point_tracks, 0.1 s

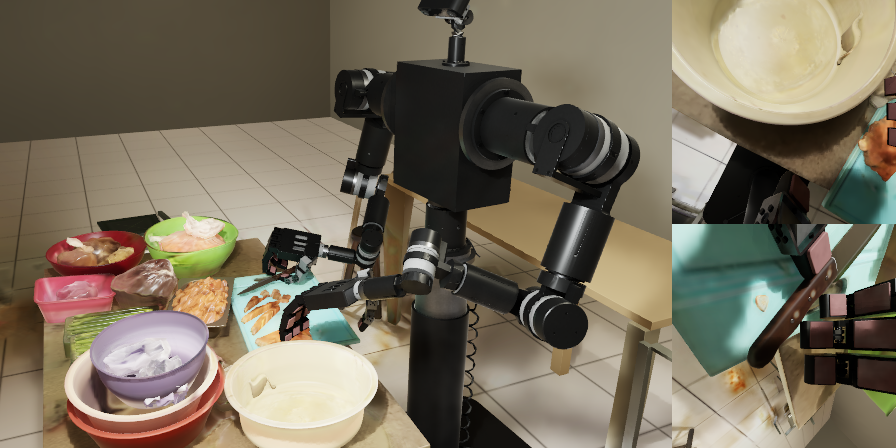R -200 171 2159, -69 66 -29, -65 -37 67, 16, tips -20 93 160, -27 127 155, -39 124 111, -36 144 87. L 25 267 1585, 21 23 95, 81 -58 -4, 117, tips -35 -91 163, 57 -215 209, 52 -241 184, 46 -261 153. Base. Camera 926, 0 -94 -34
0: (302.0, 250.6, 2.194)
1: (280.2, 276.8, 2.147)
2: (274.0, 272.3, 2.171)
3: (-0.020, 0.093, 0.160)
4: (-0.027, 0.127, 0.155)
5: (-0.039, 0.124, 0.111)
6: (-0.036, 0.144, 0.087)
10: (335.8, 327.5, 1.471)
11: (368.5, 315.4, 1.582)
12: (323.5, 347.0, 1.588)
13: (-0.035, -0.091, 0.163)
14: (0.057, -0.215, 0.209)
15: (0.052, -0.241, 0.184)
16: (0.046, -0.261, 0.153)
base: (0.000, 0.000, 0.000)

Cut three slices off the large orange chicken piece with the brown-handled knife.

0: (302.5, 249.8, 2.194)
1: (282.1, 277.1, 2.141)
2: (272.9, 270.4, 2.177)
3: (-0.023, 0.093, 0.160)
4: (-0.032, 0.130, 0.158)
5: (-0.039, 0.142, 0.127)
6: (-0.037, 0.161, 0.101)
10: (335.7, 327.5, 1.471)
11: (368.6, 315.5, 1.582)
12: (323.5, 347.0, 1.588)
13: (-0.034, -0.091, 0.164)
15: (0.053, -0.241, 0.183)
16: (0.047, -0.262, 0.154)
